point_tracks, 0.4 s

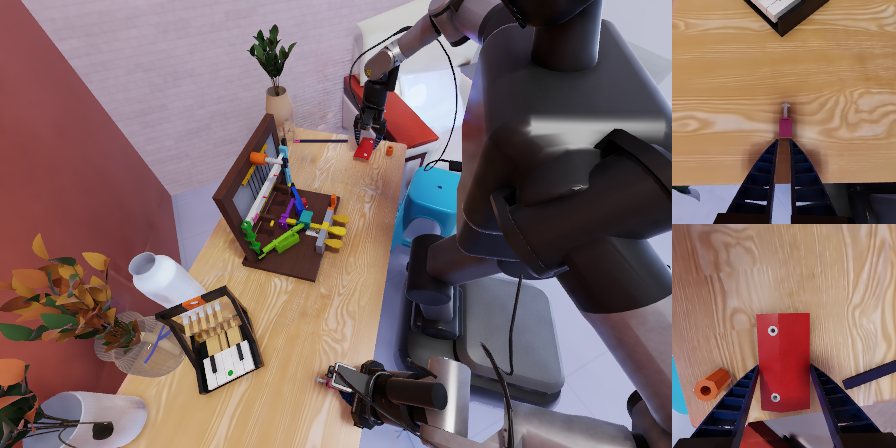R 125 -325 1138, -9 75 66, -93 -30 21, 63. L 21 377 643, -55 33 77, 27 -80 54, 14. Camera 796, -1 -56 -83
0: (371.9, 115.0, 1.059)
1: (376.5, 146.9, 1.129)
2: (357.1, 142.1, 1.146)
10: (379.9, 394.4, 0.551)
11: (347.1, 379.2, 0.652)
12: (343.4, 395.5, 0.634)

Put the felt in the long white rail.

0: (370.7, 116.2, 1.055)
1: (370.3, 147.0, 1.130)
2: (360.2, 144.5, 1.137)
10: (379.9, 394.3, 0.551)
11: (347.1, 379.2, 0.652)
12: (343.4, 395.4, 0.634)
